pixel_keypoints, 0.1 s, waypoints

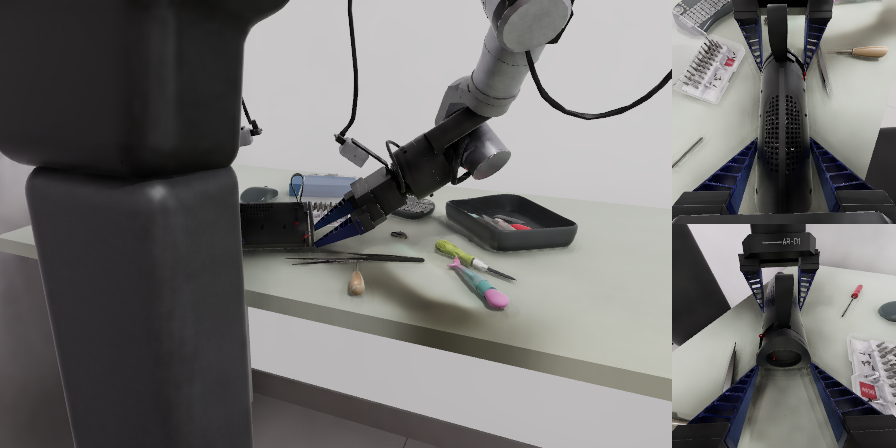R -28 15 832, -87 48 10, -8 -33 94, 73. L -151 10 820, 61 73 31, 9 33 -94, 73. Camera 300, 0 -95 -32

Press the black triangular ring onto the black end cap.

R543459500480520522478504476 L354424502405517526408500479
